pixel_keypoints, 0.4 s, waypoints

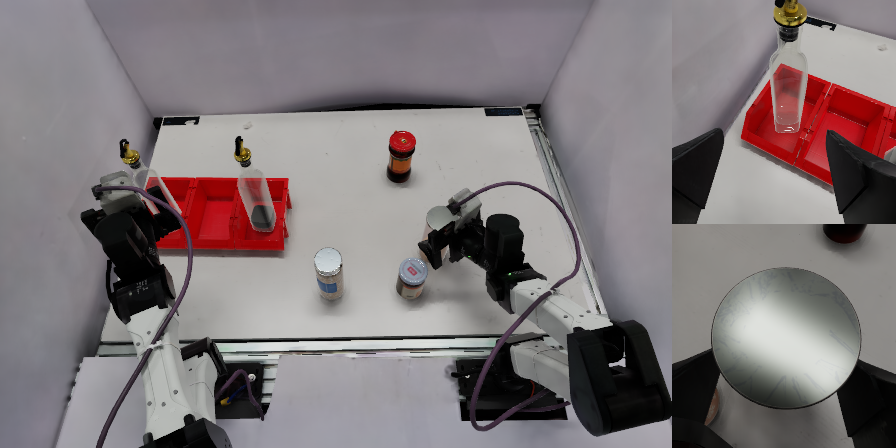R 228 21 976, -54 -44 72, 81 -52 28, 86. L -387 -25 846, -40 -66 64, 91 -37 19, 85. Camera 952, -4 -52 -85

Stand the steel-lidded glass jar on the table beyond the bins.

R642552499586528501618495498 L311545500331466501276497500
